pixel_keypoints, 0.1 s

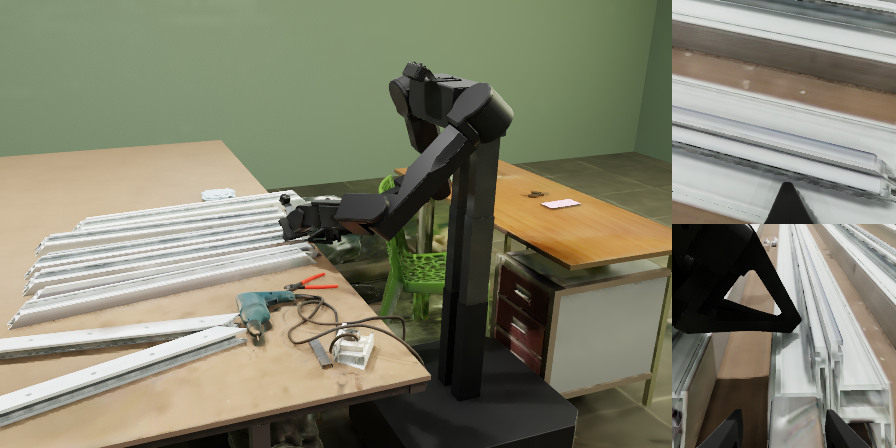R -88 43 2174, -89 33 -31, -41 -31 86, 42. L -162 40 2138, -47 43 77, 77 -22 59, 0. Camera 820, 0 -94 -34

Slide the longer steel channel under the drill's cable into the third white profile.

R514499509486523508478513512 L468500501455526500450528500
